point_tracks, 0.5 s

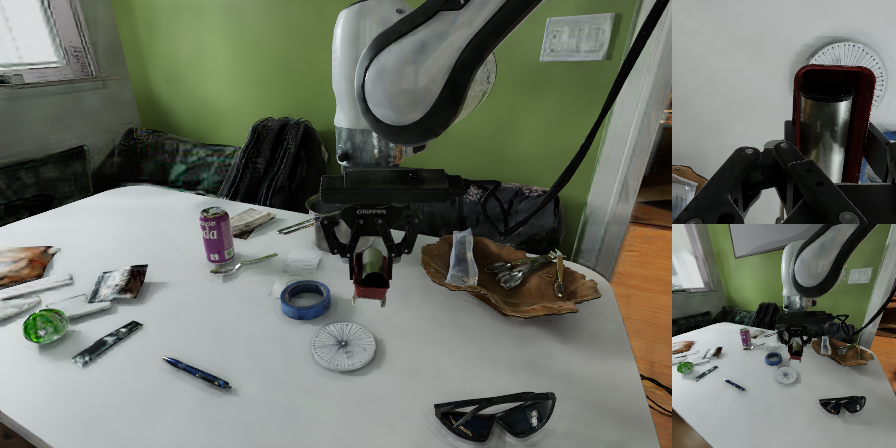R 52 71 556, 5 91 40, -100 2 7, 51. Camera 441, -3 -91 -42
0: (370.4, 195.4, 0.508)
1: (395.2, 271.8, 0.553)
2: (347.2, 272.2, 0.559)

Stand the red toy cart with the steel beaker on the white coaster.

0: (330.5, 224.8, 0.510)
1: (352.6, 295.5, 0.560)
2: (332.0, 297.1, 0.563)
